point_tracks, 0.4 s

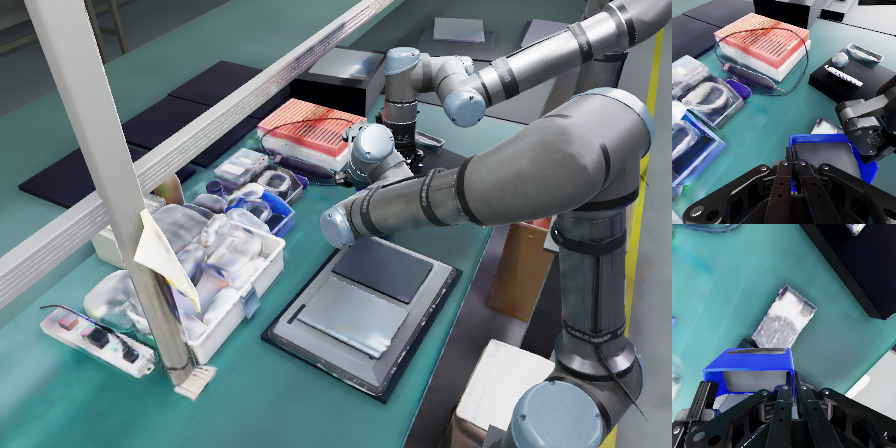R 154 -101 1301, 3 86 52, 99 -8 8, 4. L 55 -96 1283, -5 19 98, 100 -6 6, 4. Camera 936, -1 -76 -66
0: (399.1, 138.5, 1.239)
1: (392.6, 183.9, 1.300)
2: (402.1, 183.3, 1.302)
10: (363.5, 171.2, 1.166)
11: (363.2, 185.0, 1.284)
12: (353.6, 185.5, 1.282)

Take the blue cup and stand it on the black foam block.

0: (399.0, 138.3, 1.239)
1: (393.1, 183.7, 1.300)
2: (401.1, 183.2, 1.301)
10: (363.8, 170.4, 1.159)
11: (367.9, 184.2, 1.278)
12: (349.3, 185.2, 1.275)
